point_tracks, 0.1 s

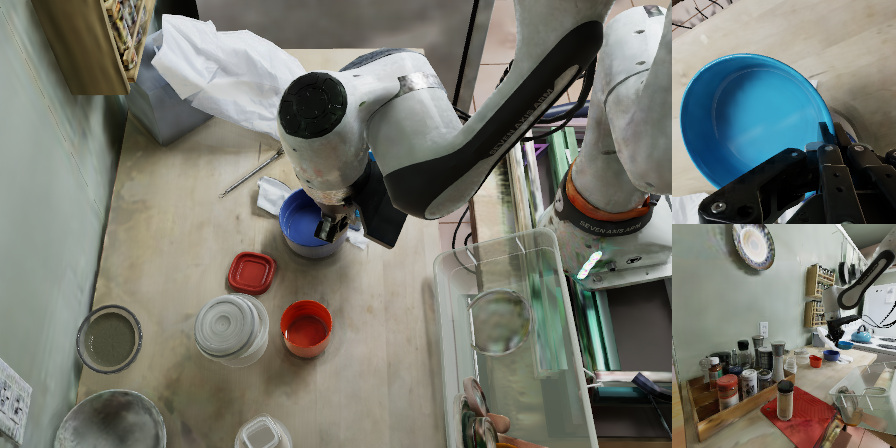R 19 -12 1045, 12 31 94, -42 88 -23, 4. Camera 1012, 0 -53 -85
0: (339.8, 185.0, 0.931)
1: (353.1, 208.1, 1.047)
2: (345.9, 223.0, 1.042)

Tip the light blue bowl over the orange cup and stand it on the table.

0: (333.6, 211.6, 0.910)
1: (346.5, 232.1, 1.026)
2: (340.9, 245.4, 1.021)
